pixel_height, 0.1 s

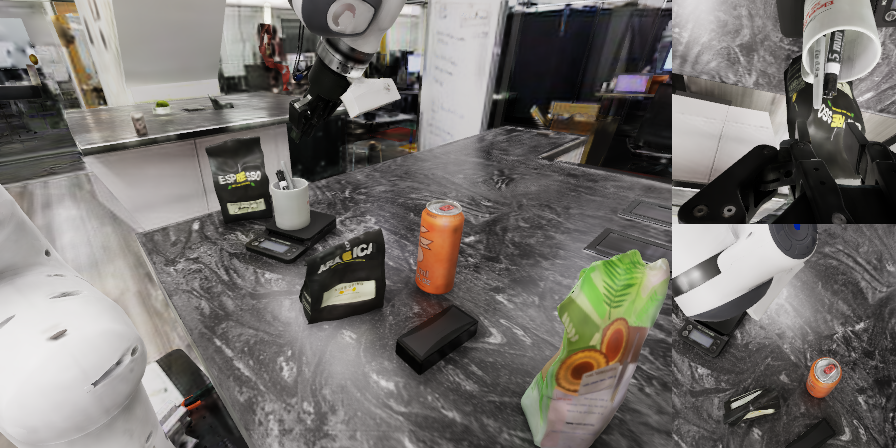R -73 147 695, -47 78 41, -61 4 -79, 27. Camera 382, -1 46 89, 100 3 0

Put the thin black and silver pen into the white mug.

R303133235495500500499
